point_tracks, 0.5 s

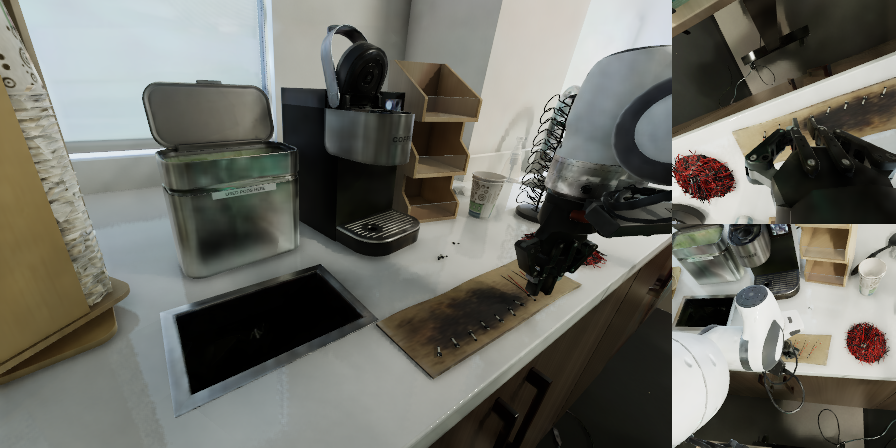R 344 106 498, -5 90 43, -98 4 -20, 23. Camera 331, 4 -91 -42
0: (566.5, 222.2, 0.447)
1: (550.2, 285.6, 0.502)
2: (528.7, 287.7, 0.494)

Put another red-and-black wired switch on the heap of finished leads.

0: (558.5, 229.3, 0.468)
1: (544.3, 289.3, 0.523)
2: (523.5, 291.7, 0.514)
